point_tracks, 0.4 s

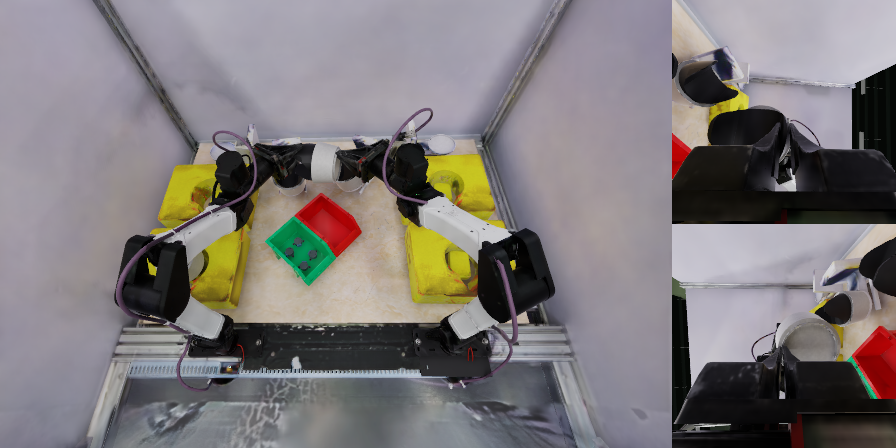R 18 -180 743, -68 -60 42, 8 50 86, 3. L -99 -197 765, 60 -72 36, -13 -53 -84, 13. Camera 857, -3 -49 -87
0: (377.7, 178.8, 0.693)
1: (342.6, 150.3, 0.734)
2: (343.1, 156.8, 0.753)
10: (267.3, 179.1, 0.722)
11: (296.9, 144.3, 0.752)
12: (299.8, 153.5, 0.779)

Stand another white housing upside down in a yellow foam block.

0: (377.9, 179.0, 0.693)
1: (342.3, 151.1, 0.734)
2: (342.8, 156.7, 0.751)
10: (267.5, 179.2, 0.722)
11: (295.8, 140.0, 0.739)
12: (301.3, 157.4, 0.791)
